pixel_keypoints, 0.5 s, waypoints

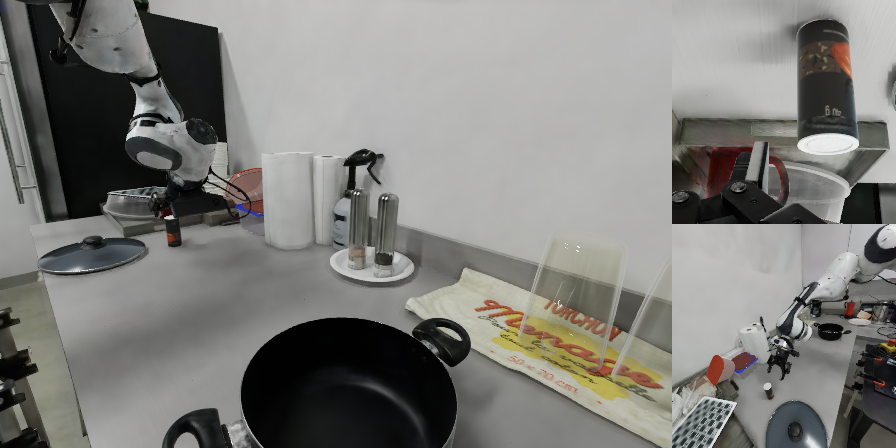R -467 -30 963, -51 52 69, -72 19 -67, 88. Camera 391, 3 -95 -30

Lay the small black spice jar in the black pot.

R348485554354503550321512560
